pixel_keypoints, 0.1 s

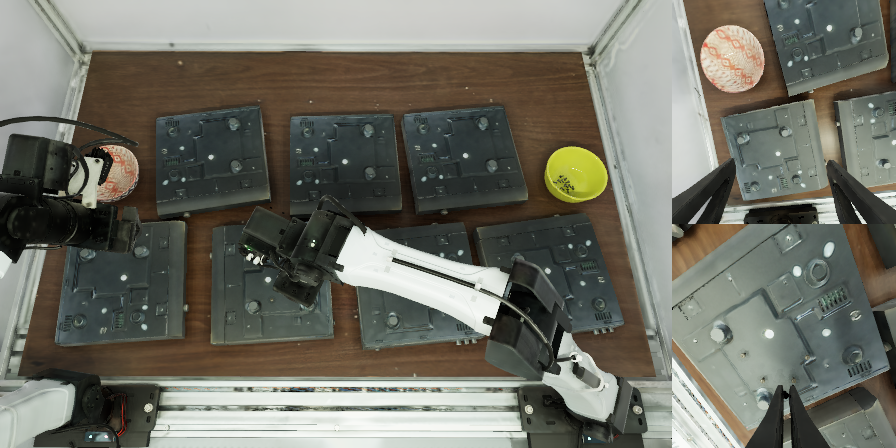R -63 93 811, -19 28 94, 41 -85 34, 4. L -356 3 748, 4 4 100, 99 13 -5, 88. Camera 861, 0 -36 -93

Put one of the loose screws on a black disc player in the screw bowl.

R506533465484560471489546469 L227498500309509500240496500
